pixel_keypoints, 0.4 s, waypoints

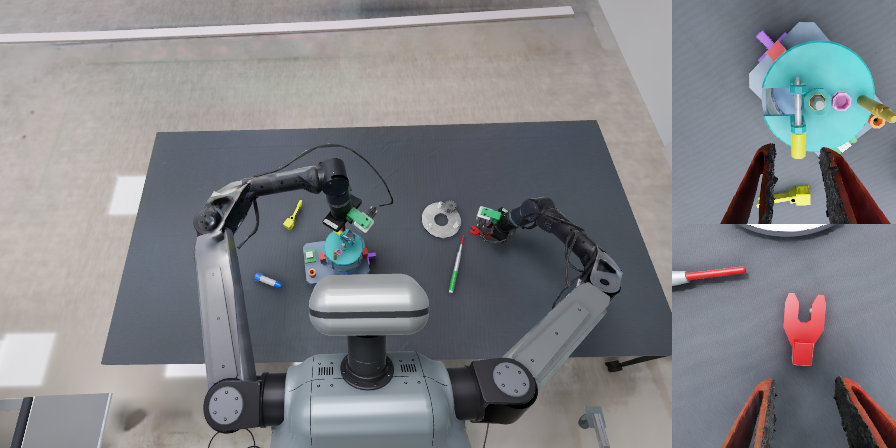R 517 24 1234, -21 29 93, 45 -82 36, 28. L 26 1 1016, 14 47 87, -60 74 -30, 24. Camera 1189, -2 -40 -92

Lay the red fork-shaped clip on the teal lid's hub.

R673495500648517502651504499 L502464514505504513511490511
